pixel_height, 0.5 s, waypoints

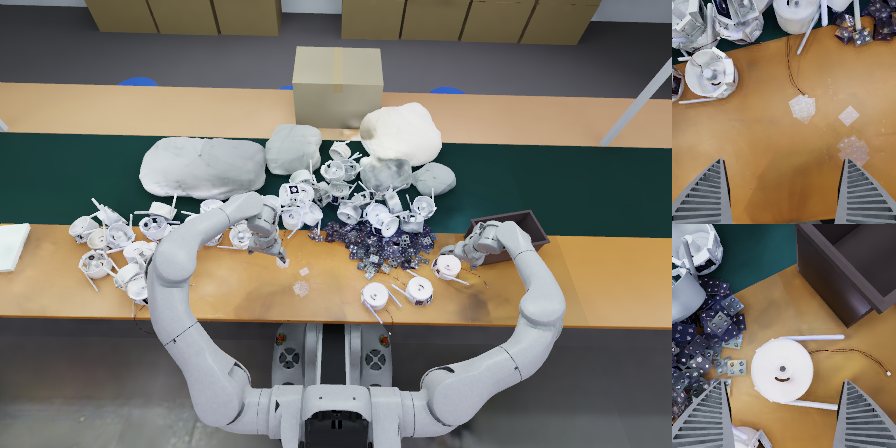R 493 1245 663, 1 96 27, 90 11 -42, 119. L -225 1182 637, -10 98 15, 97 13 -19, 118. Camera 1373, 2 83 55, 100 -2 0

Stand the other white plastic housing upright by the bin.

R456260128500500501501 L268256191500500500501
